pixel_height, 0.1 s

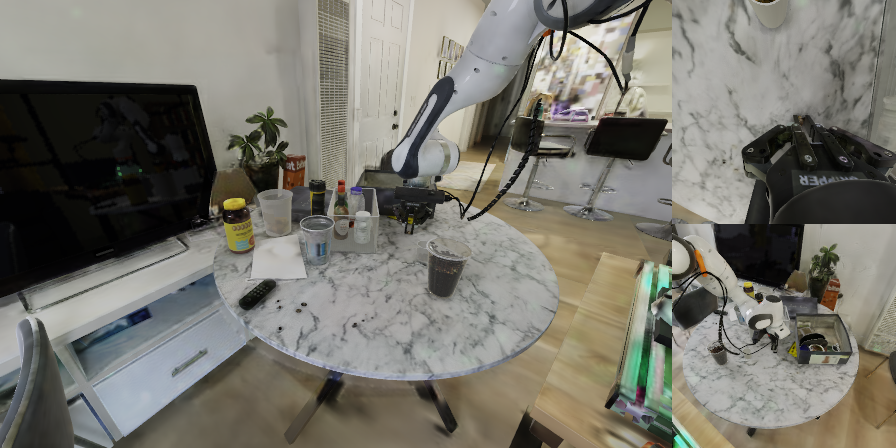R 258 427 811, 0 100 0, -95 0 31, 17. Camera 442, 0 45 89, 100 0 0

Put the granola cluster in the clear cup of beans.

R410229018500500500499
